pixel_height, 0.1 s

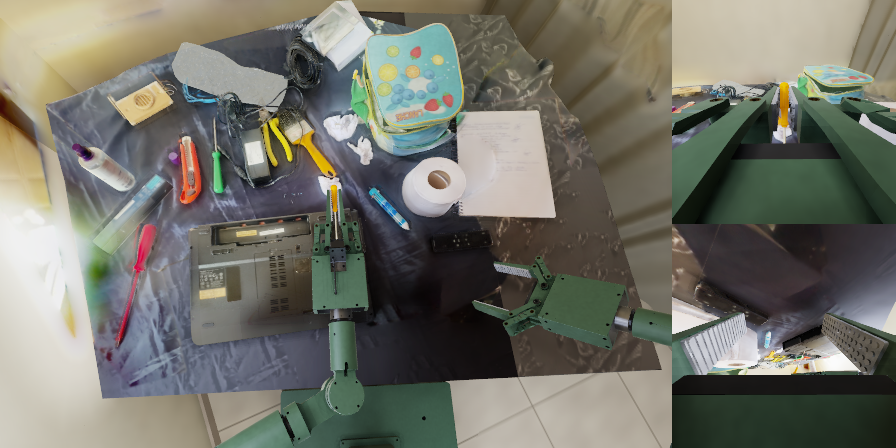R 323 688 80, -57 76 31, -59 -11 -80, 85. L 23 641 238, -5 14 99, 100 -6 6, 11. Camera 785, 4 96 28, 100 -4 0

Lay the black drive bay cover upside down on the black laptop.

R462284095483513521500 L334199144500500500494
